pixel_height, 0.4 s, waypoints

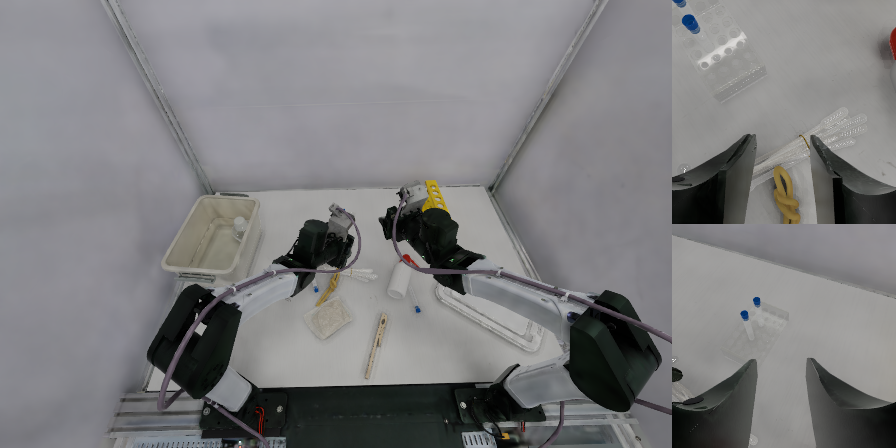R 133 573 493, -41 16 90, 91 0 42, 33. L 13 673 460, 55 45 71, 80 -3 -60, 38. Camera 802, -1 77 63, 100 2 0

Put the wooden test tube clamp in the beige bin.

R388217228500500500501 L360296091487478501501
